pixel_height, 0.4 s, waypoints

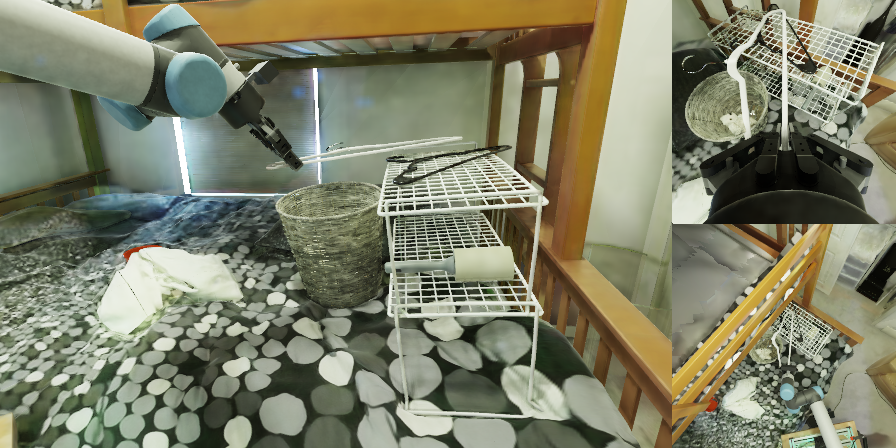R -87 126 744, 59 77 24, 38 0 -93, 10. Camera 532, -1 32 95, 100 3 0

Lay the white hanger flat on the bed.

R174180386499524502490
